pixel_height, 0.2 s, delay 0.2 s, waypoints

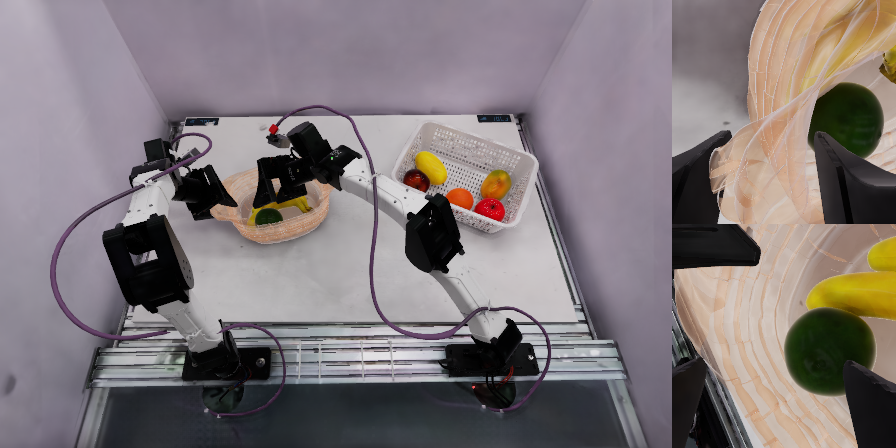R -186 794 538, -84 54 6, 47 66 59, 83. L -304 831 542, 36 83 43, 83 -50 26, 52. Camera 949, -2 86 51, 100 2 0

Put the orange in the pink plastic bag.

R290174226511509510501 L225207118502500501460
